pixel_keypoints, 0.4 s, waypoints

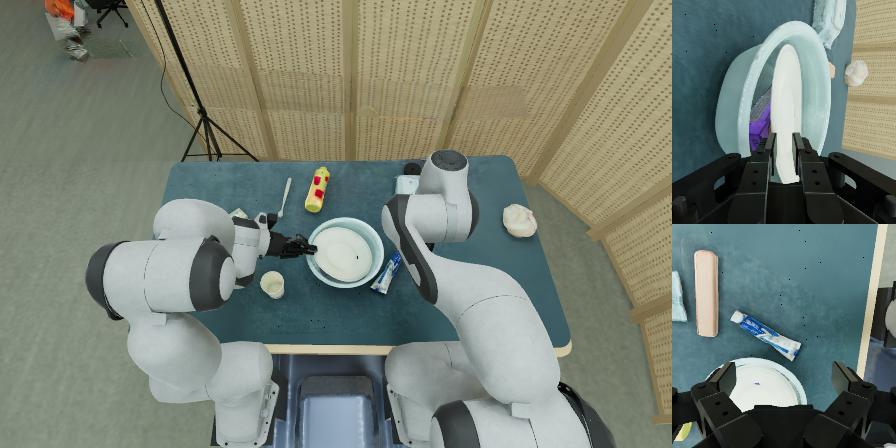R 222 43 1001, 1 51 86, 1 86 -51, 85. L -82 82 1178, 84 17 52, 53 -49 -69, 15. Camera 1188, -2 -50 -86

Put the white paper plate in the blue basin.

L429529488467535489462541489
